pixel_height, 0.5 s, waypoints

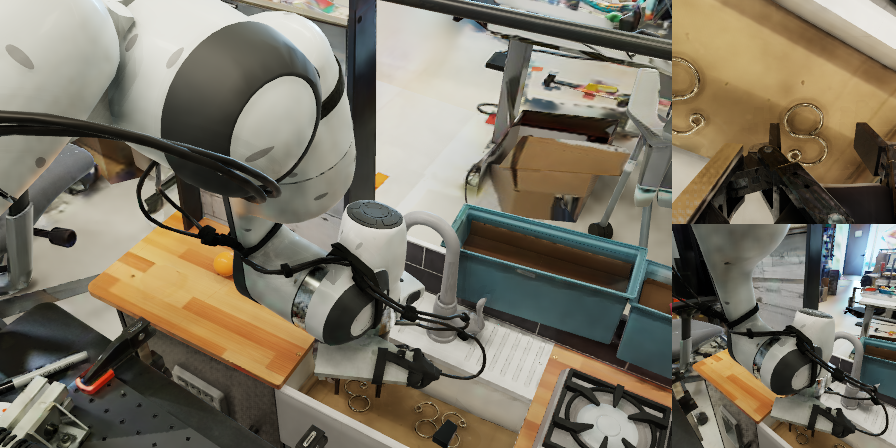R 33 818 575, -4 100 -2, -100 -4 6, 59. Camera 882, 0 65 76, 100 0 0

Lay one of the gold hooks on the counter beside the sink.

R357401020503494502499
